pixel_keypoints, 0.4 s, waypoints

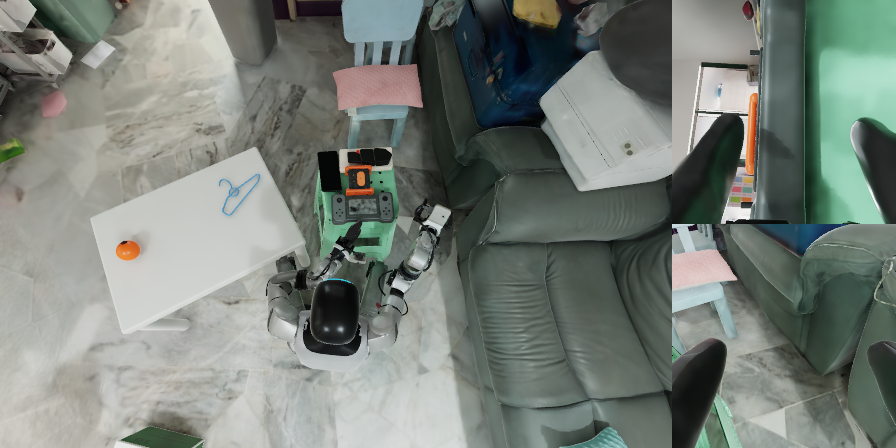R 333 -53 968, 45 -70 55, 88 44 -16, 78. L 77 13 1001, 61 -76 23, 2 30 95, 60. Camera 1549, 1 -34 -94

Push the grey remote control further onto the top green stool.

R591515500587466500615486500 L502548498523512502524500492
